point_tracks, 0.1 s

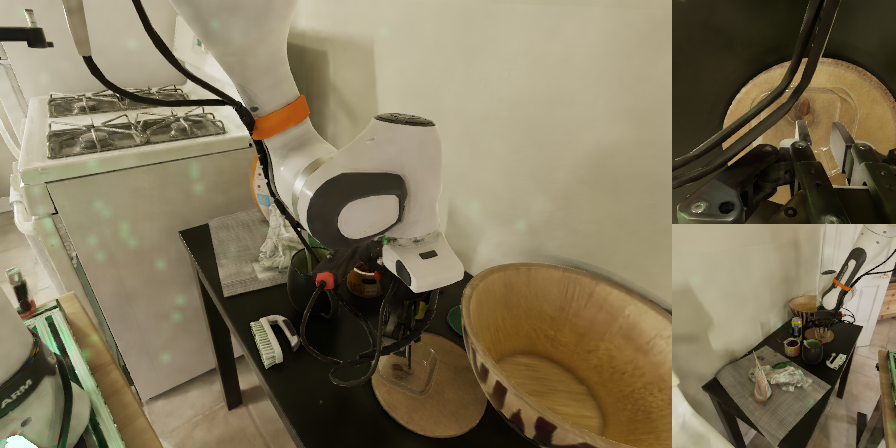R 104 186 550, 8 87 48, 45 -46 77, 23. Camera 512, 4 -85 -53
0: (403.5, 282.1, 0.493)
1: (398.2, 353.4, 0.534)
2: (406.5, 333.6, 0.567)

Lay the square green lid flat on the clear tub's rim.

0: (390.6, 240.2, 0.512)
1: (384.4, 312.8, 0.551)
2: (393.4, 296.9, 0.584)
